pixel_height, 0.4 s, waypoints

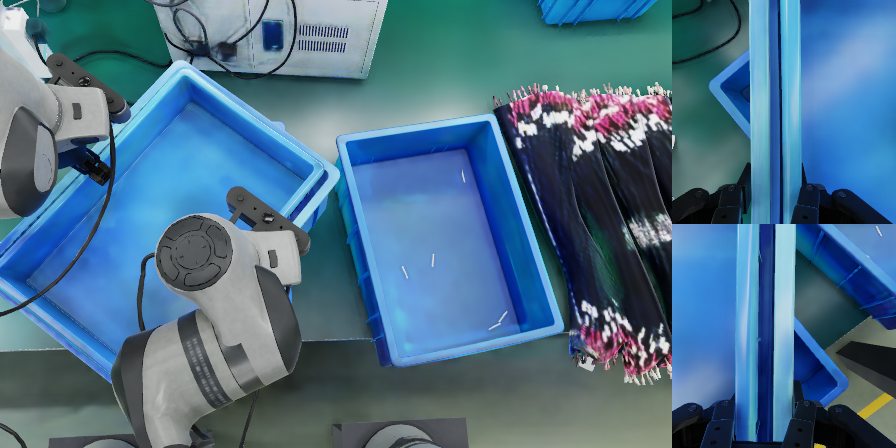R -59 840 155, 8 99 12, 81 0 -59, 39. L -298 842 329, 8 99 10, 81 0 -59, 37. Camera 1167, 9 96 28, 100 -9 0

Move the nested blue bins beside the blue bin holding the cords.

R246280325500500500461 L094165325501500500463
